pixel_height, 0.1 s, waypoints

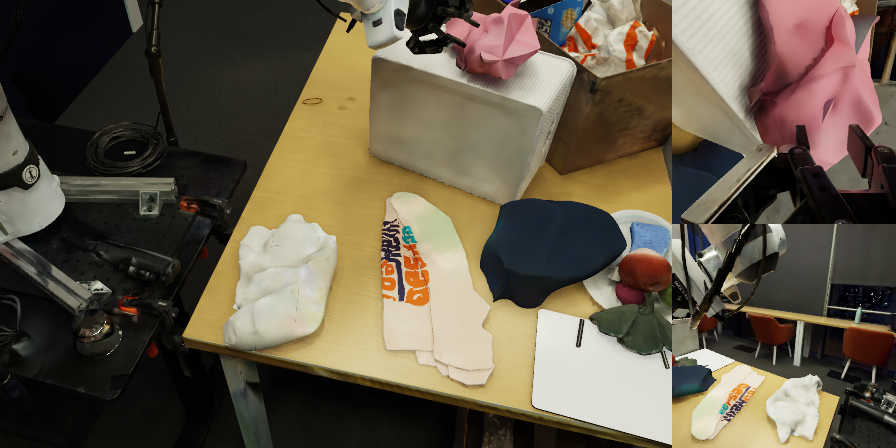R 227 488 920, 79 53 31, 49 -85 20, 35. Camera 866, 0 73 68, 100 0 0

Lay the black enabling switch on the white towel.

R459029380500497499499
